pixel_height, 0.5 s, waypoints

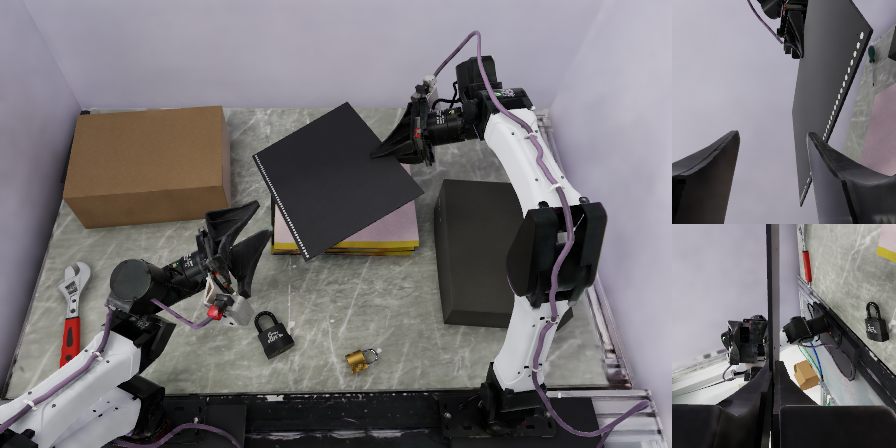R 87 685 564, -93 36 7, 35 93 -12, 2. L -100 677 418, 89 -24 40, 34 92 -20, 51. Camera 971, 2 85 52, 100 -2 0

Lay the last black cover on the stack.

R381146310548497475498 L237193294477477505501
